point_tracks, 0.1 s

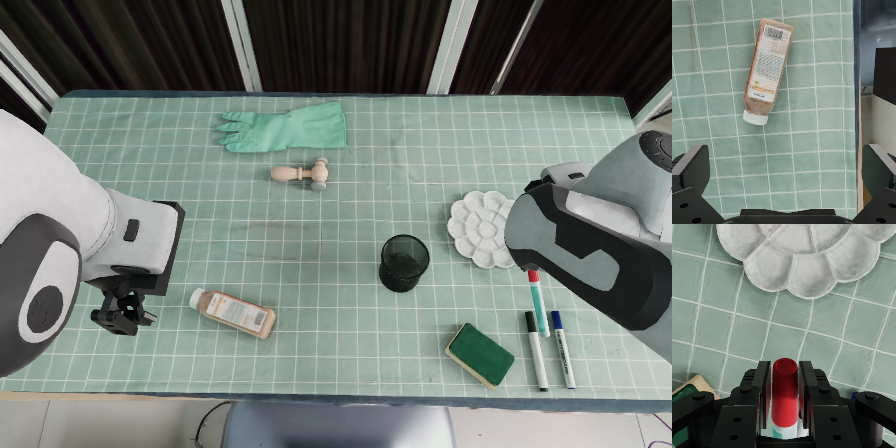R 338 64 758, -4 43 90, 97 -19 13, 16. L -233 76 573, 5 40 92, -9 92 -39, 85. Camera 873, -2 -41 -91
0: (569.9, 232.8, 0.650)
1: (523.9, 263.5, 0.756)
2: (543.1, 259.3, 0.761)
10: (108.2, 251.2, 0.463)
11: (146.0, 323.5, 0.552)
12: (166.0, 245.0, 0.594)

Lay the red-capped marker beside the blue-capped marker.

0: (583.1, 240.0, 0.662)
1: (542.0, 271.9, 0.766)
2: (552.8, 270.0, 0.769)
10: (118.9, 254.4, 0.479)
11: (153.3, 324.2, 0.568)
12: (173.6, 247.8, 0.609)
